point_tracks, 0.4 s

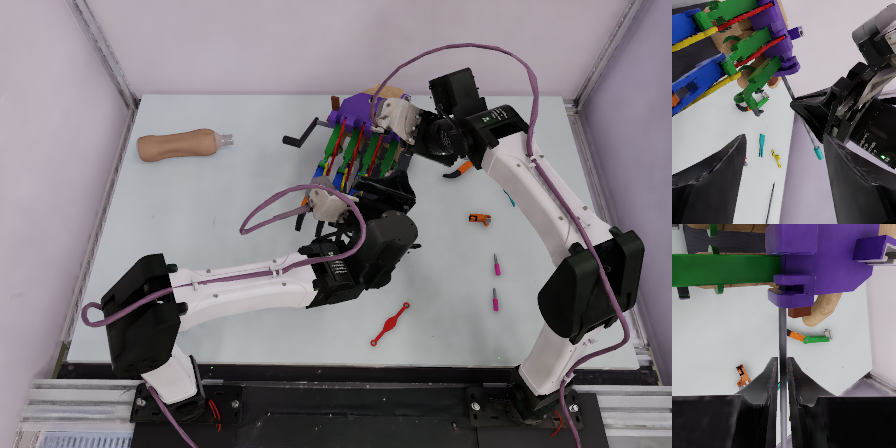R 179 -142 929, -28 -9 95, 30 -95 0, 6. L 89 -60 841, 3 -76 64, 41 -58 -70, 62. Camera 958, -1 -51 -86
0: (465.2, 144.3, 0.814)
1: (429.1, 154.7, 0.929)
2: (433.2, 141.6, 0.929)
10: (391.2, 244.5, 0.764)
11: (400.5, 173.0, 0.812)
12: (377.0, 203.2, 0.870)

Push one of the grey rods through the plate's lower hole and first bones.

0: (463.0, 141.2, 0.812)
1: (426.0, 149.6, 0.926)
2: (429.1, 139.3, 0.926)
10: (391.2, 244.5, 0.764)
11: (400.5, 172.8, 0.812)
12: (376.8, 203.3, 0.870)
